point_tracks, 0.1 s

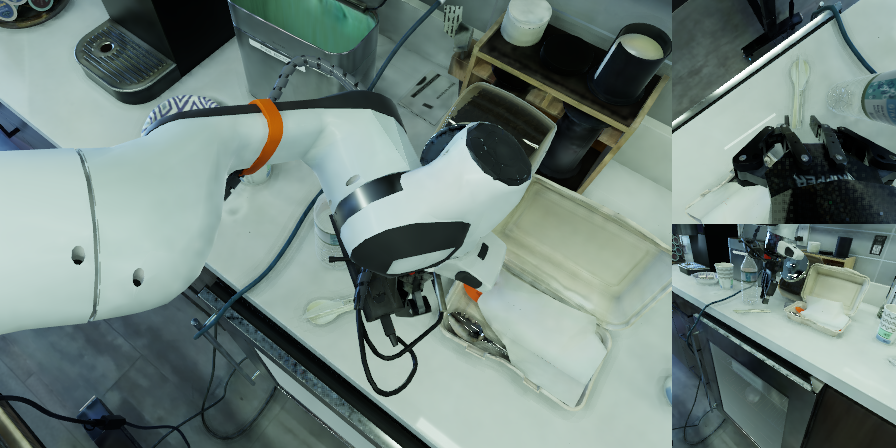R 71 95 730, -21 46 86, -29 -87 40, 42. Camera 752, -1 -45 -89
0: (412.6, 255.0, 0.627)
1: (391.7, 308.2, 0.718)
2: (377.9, 269.3, 0.743)

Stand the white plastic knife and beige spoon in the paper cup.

0: (414.0, 254.6, 0.627)
1: (393.0, 307.8, 0.718)
2: (378.8, 268.5, 0.742)
